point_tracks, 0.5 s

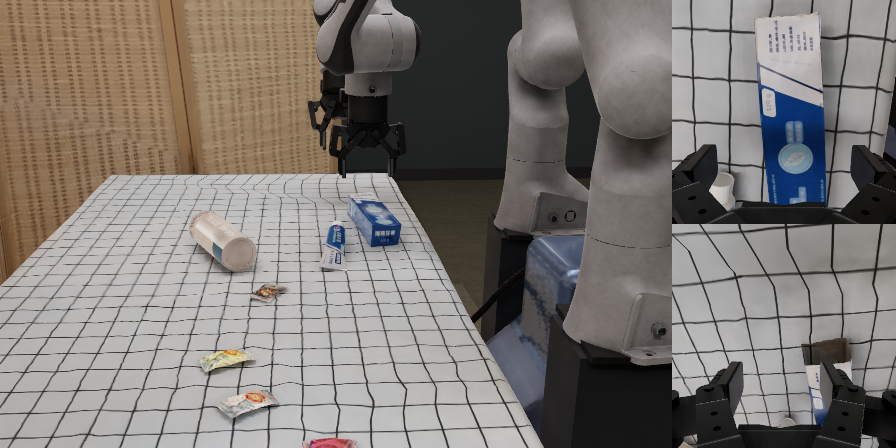R 5 -176 1605, -3 99 -11, 100 2 -3, 50. L 61 -98 1452, 0 95 31, 99 -3 11, 85. Camera 438, 0 -96 -29
0: (339.6, 88.4, 1.619)
1: (321.9, 142.2, 1.606)
2: (354.3, 142.8, 1.604)
10: (367.9, 112.3, 1.415)
11: (393.6, 172.9, 1.457)
12: (340.4, 174.4, 1.446)

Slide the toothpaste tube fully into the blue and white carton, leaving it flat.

0: (336.1, 95.7, 1.639)
1: (319.2, 148.8, 1.624)
2: (351.3, 149.1, 1.622)
10: (364.8, 123.9, 1.459)
11: (389.6, 182.6, 1.501)
12: (338.1, 184.0, 1.488)
